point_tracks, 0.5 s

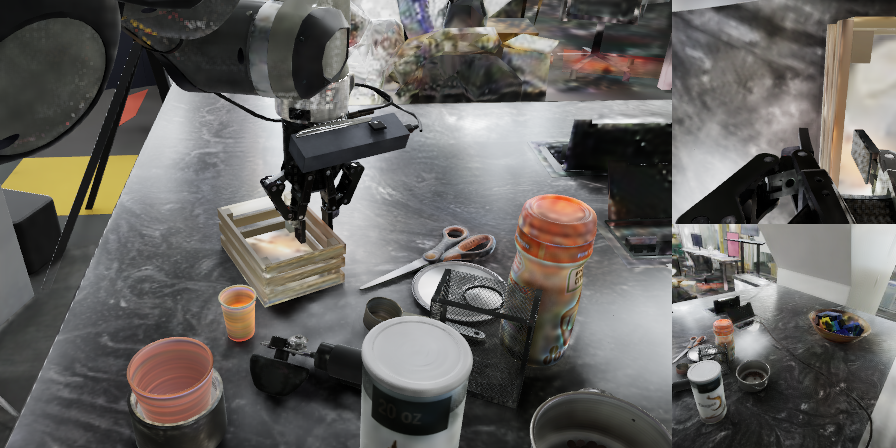R -29 7 865, -1 85 53, -89 24 -39, 35. Camera 494, 0 -85 -52
0: (313.3, 147.8, 0.801)
1: (332.6, 224.7, 0.875)
2: (295.5, 234.5, 0.854)

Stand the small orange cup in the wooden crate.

0: (310.3, 122.9, 0.775)
1: (331.1, 204.5, 0.848)
2: (292.9, 214.2, 0.827)
